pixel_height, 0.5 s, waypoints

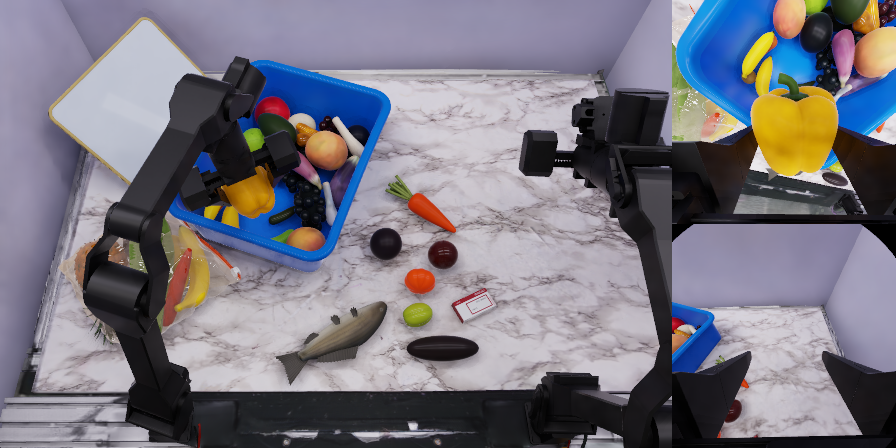R 358 667 517, 3 63 77, 100 0 -4, 86. L -139 765 493, 9 99 7, 91 -11 39, 67. Camera 948, 0 87 49, 100 0 0

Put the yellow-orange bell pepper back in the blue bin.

R572144281500500500500 L257190067494482514460
